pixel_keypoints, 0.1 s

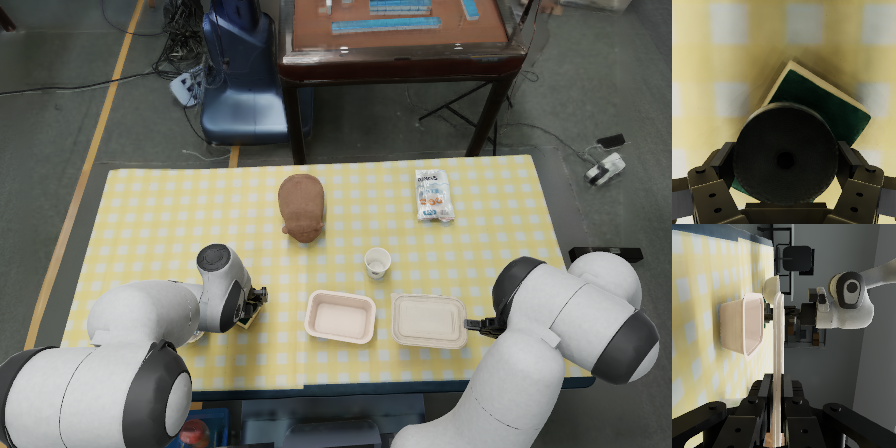R 333 248 1008, -99 -8 13, -8 -47 -88, 6. L -247 217 1134, 1 45 89, -100 5 -1, 64. Camera 1147, -1 -45 -89

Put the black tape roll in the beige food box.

R685658500634652497636649503 L399595487398616488421615488
